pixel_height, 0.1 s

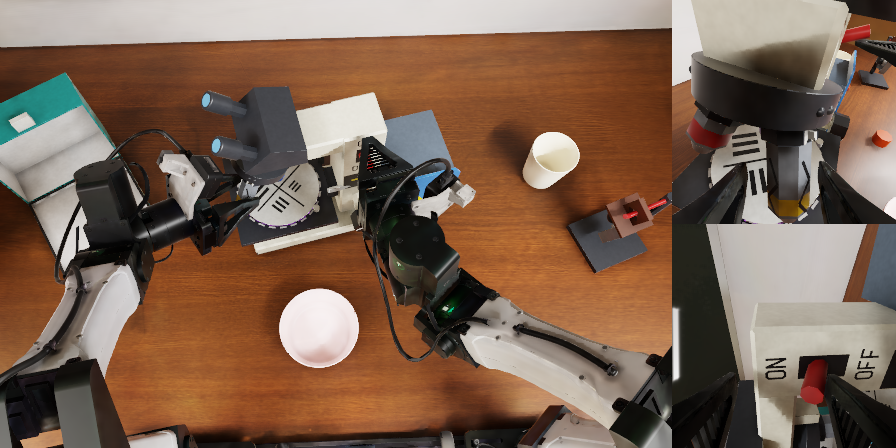R 51 643 346, -28 11 96, 3 99 -10, 58. L -124 710 328, 79 30 53, 58 -13 -80, 46. Camera 888, 1 93 37, 100 -1 0

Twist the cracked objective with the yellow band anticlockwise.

R370159245500500500501 L242195175499500500501
